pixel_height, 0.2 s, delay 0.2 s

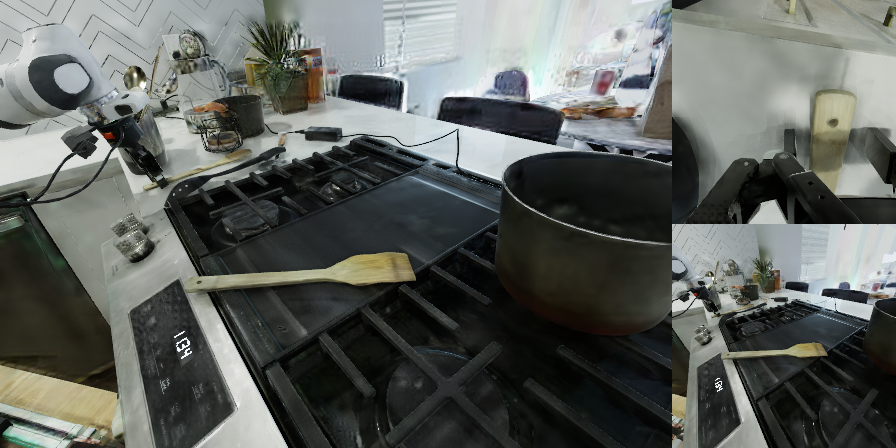R -467 310 745, 17 97 17, -70 0 71, 50. Camera 321, -4 53 84, 100 8 0

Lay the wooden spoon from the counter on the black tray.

R158181013500500500501
